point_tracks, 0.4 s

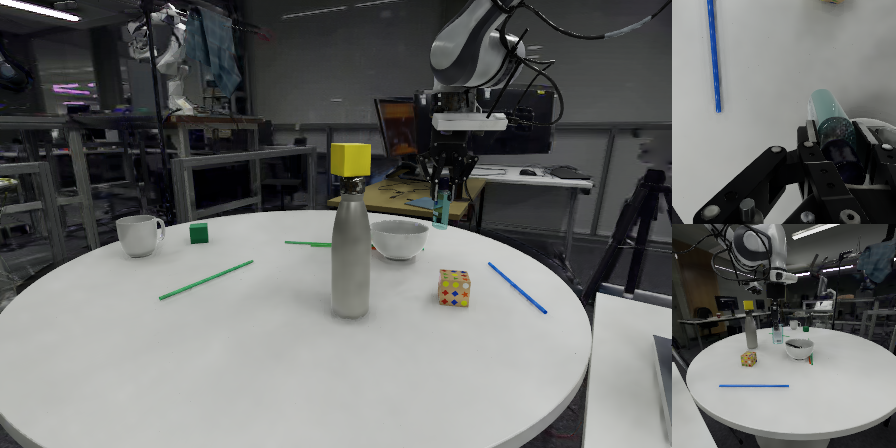R 240 -64 805, -2 97 23, -100 -1 -3, 31. Camera 328, 1 -97 -26
0: (448.0, 140.4, 0.777)
1: (454.3, 195.5, 0.806)
2: (431.9, 195.2, 0.804)

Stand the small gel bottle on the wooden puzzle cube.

0: (460.0, 138.2, 0.705)
1: (459.7, 198.6, 0.735)
2: (449.5, 198.3, 0.736)
